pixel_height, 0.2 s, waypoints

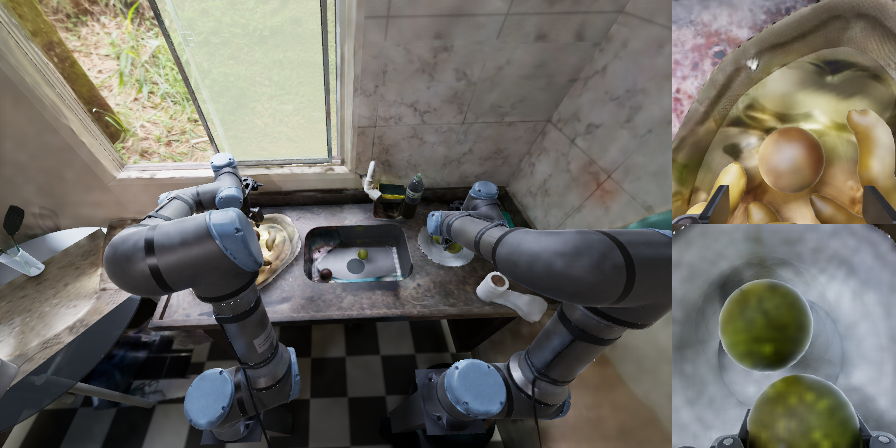R 458 884 612, 1 100 0, 100 -1 3, 62. L -358 824 685, 0 100 0, 97 0 -22, 88. Camera 1060, -1 77 64, 100 1 0

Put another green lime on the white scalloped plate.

R451251157500500500465 L248225237501501500500
